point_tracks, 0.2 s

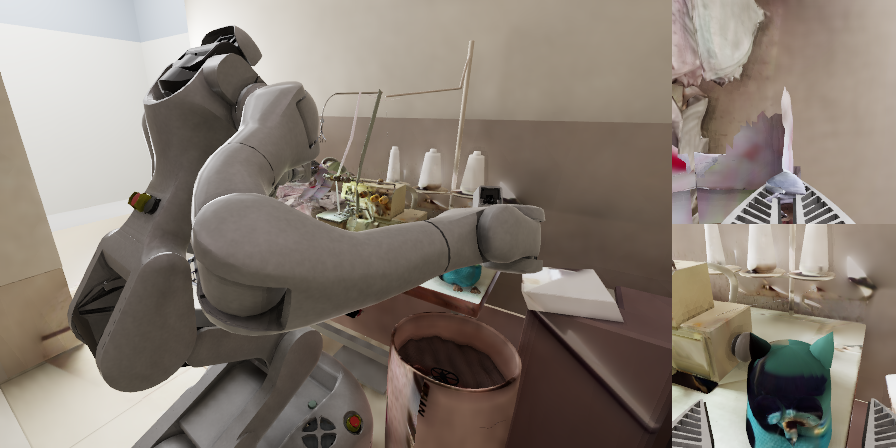R 300 43 750, 21 8 97, 97 8 -22, 119. L -83 -242 1384, 39 -23 89, 3 -96 -26, 10. Camera 443, 0 -94 -34
0: (477.8, 241.3, 0.633)
1: (435.3, 240.1, 0.765)
2: (499.5, 245.5, 0.735)
10: (303.1, 169.3, 1.277)
11: (316.6, 163.4, 1.380)
12: (316.5, 170.5, 1.388)

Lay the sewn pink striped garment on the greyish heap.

0: (477.7, 241.3, 0.633)
1: (435.1, 240.1, 0.766)
2: (499.7, 245.5, 0.735)
10: (306.5, 170.3, 1.304)
11: (319.5, 165.4, 1.408)
12: (319.4, 171.5, 1.415)
